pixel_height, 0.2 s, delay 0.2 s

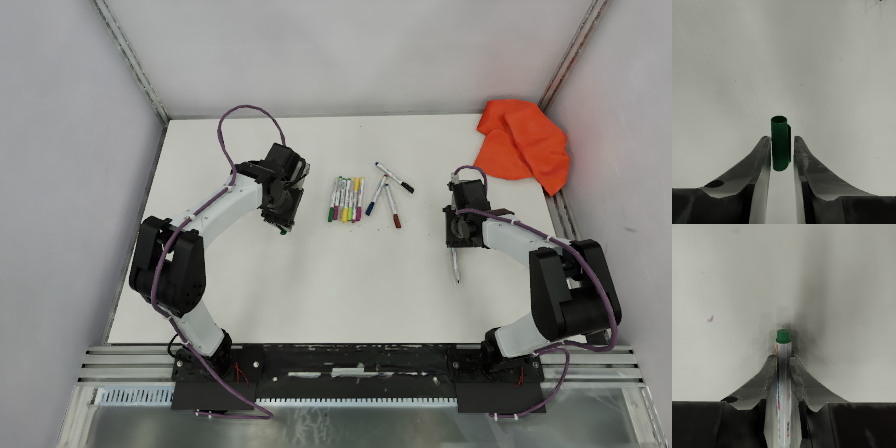R 266 927 468, 0 88 48, 100 0 0, 10. L -153 864 486, 11 95 30, 95 0 -33, 13. Camera 949, -3 87 49, 100 3 0

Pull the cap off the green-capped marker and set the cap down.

R453240021500500500490 L267222064501503500487
